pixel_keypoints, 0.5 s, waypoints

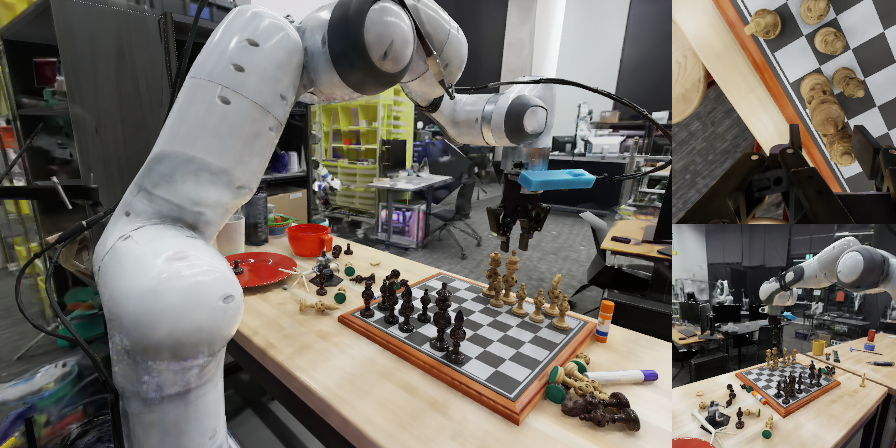R 389 49 802, 1 97 25, -98 6 -19, 43. Camera 398, 0 -97 -25

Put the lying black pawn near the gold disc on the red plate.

R591447651599519624577515665
